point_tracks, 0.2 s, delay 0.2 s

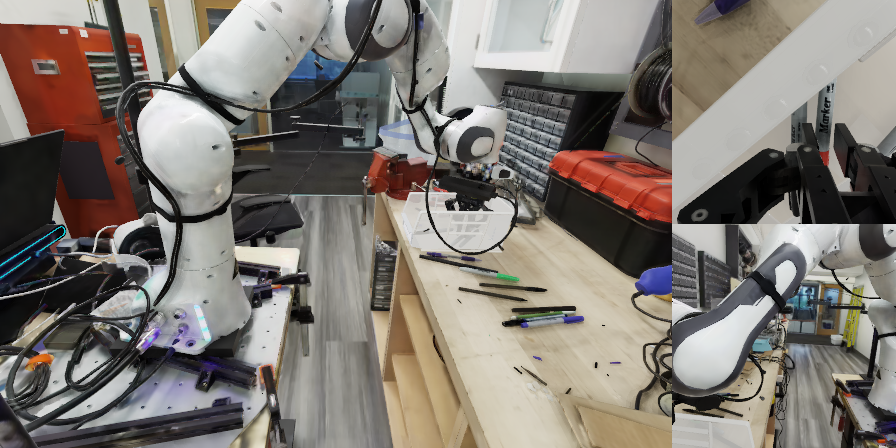R 370 23 945, -3 89 45, -74 -32 59, 20. Camera 469, 2 -89 -45
0: (471.9, 193.4, 0.891)
1: (469.8, 234.2, 0.934)
2: (456.5, 229.6, 0.957)

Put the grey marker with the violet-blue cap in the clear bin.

0: (478.3, 170.3, 0.856)
1: (475.4, 213.9, 0.899)
2: (461.9, 209.4, 0.923)
